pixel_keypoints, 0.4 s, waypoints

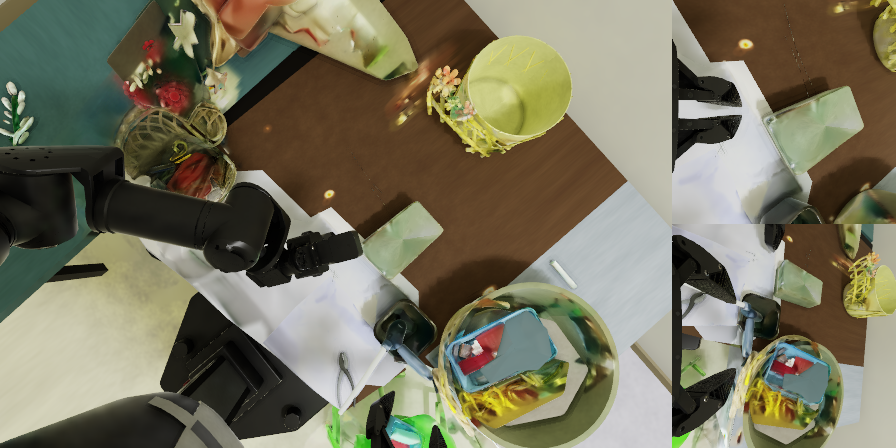R 142 328 621, 34 -40 85, 78 63 -2, 92. L 3 51 793, 42 -7 91, 26 96 -5, 10. Camera 840, 0 -7 -100

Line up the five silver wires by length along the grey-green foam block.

L462604502491581501480563502
